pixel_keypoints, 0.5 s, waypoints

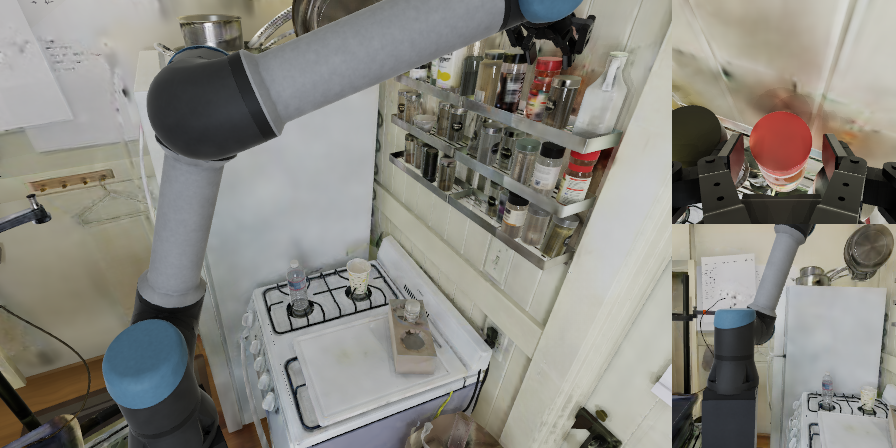R 385 -300 681, 50 36 79, 68 40 -62, 54. Camera 999, 0 -84 -54

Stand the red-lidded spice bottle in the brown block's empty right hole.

R707181517702259497721262534
